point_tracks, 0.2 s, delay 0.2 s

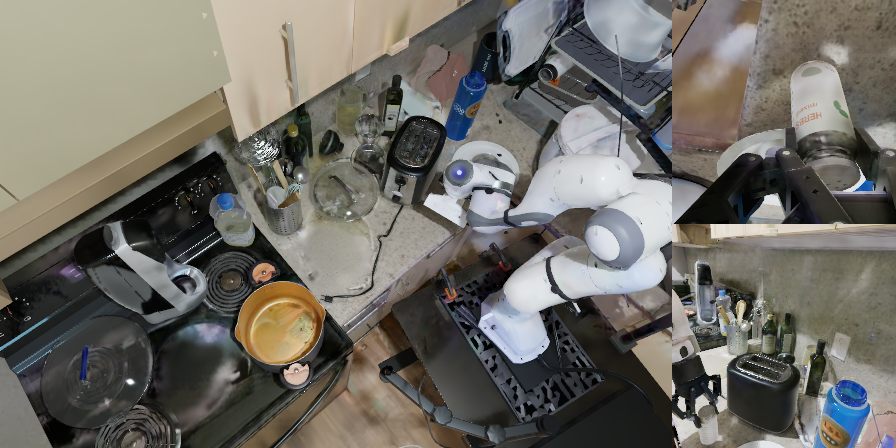R 396 -98 1488, 26 9 96, -81 -53 27, 45. Camera 1344, 1 -46 -89
0: (460.0, 186.7, 1.373)
1: (469.2, 198.4, 1.479)
2: (451.3, 188.0, 1.497)

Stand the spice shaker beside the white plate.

0: (460.2, 191.0, 1.395)
1: (463.6, 198.8, 1.508)
2: (456.7, 194.8, 1.514)
